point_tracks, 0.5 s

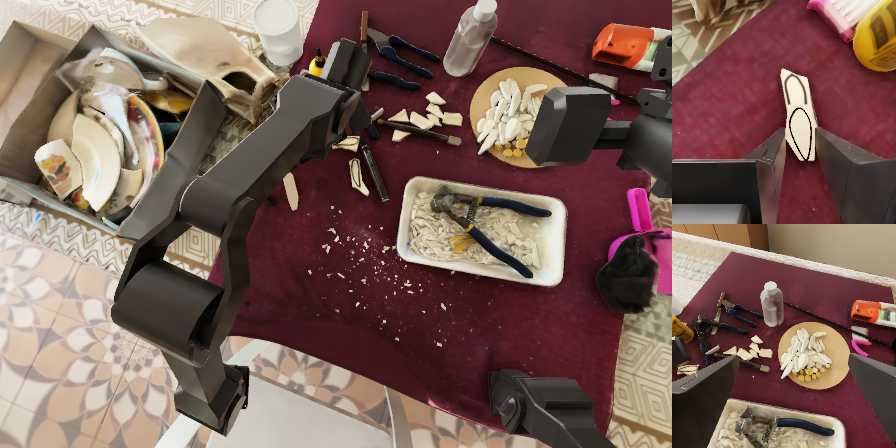R 267 -125 328, 3 -63 78, 100 -1 -4, 86. L -43 -157 612, -15 -14 98, 85 -52 6, 20. Camera 587, -4 -19 -98
0: (702.0, 155.3, 0.235)
1: (547.5, 100.8, 0.330)
2: (656.7, 98.4, 0.325)
10: (319.8, 131.4, 0.495)
11: (322.3, 135.1, 0.614)
12: (303.9, 145.9, 0.611)

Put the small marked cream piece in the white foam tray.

10: (318.2, 126.5, 0.477)
11: (319.9, 132.0, 0.595)
12: (303.3, 141.6, 0.593)
